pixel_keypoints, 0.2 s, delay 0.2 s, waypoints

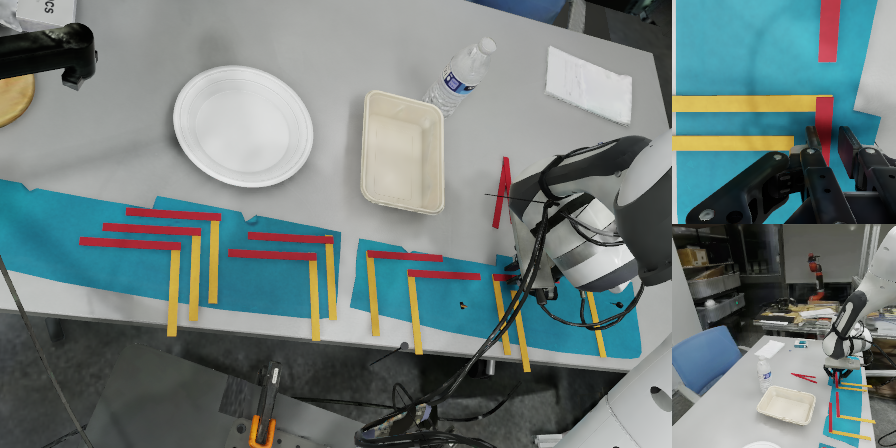R 309 87 1035, -31 36 88, -6 -93 36, 21. Camera 865, 31 -36 -88

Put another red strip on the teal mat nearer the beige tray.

R747516440703574447693535445
